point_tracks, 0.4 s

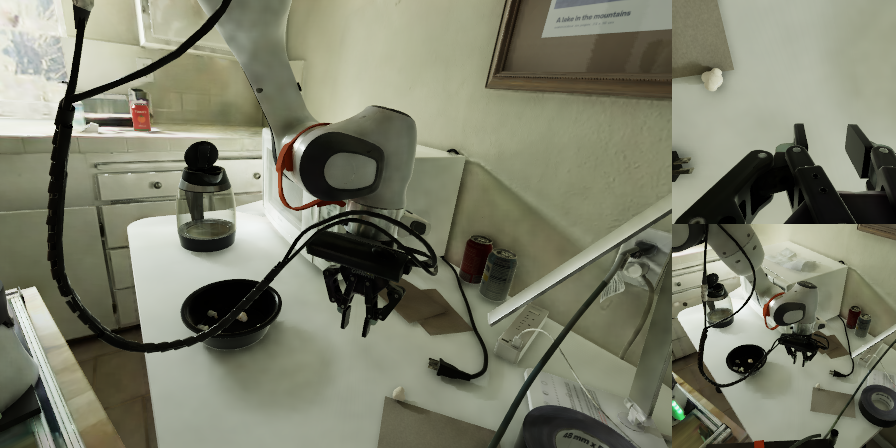R 34 171 578, -12 94 31, -90 -24 38, 35. Camera 444, 9 -93 -36
0: (366.5, 260.3, 0.541)
1: (371.0, 330.4, 0.567)
2: (341.4, 319.1, 0.588)

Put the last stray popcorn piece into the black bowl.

0: (396.8, 284.7, 0.506)
1: (402.0, 354.7, 0.540)
2: (369.4, 344.2, 0.557)
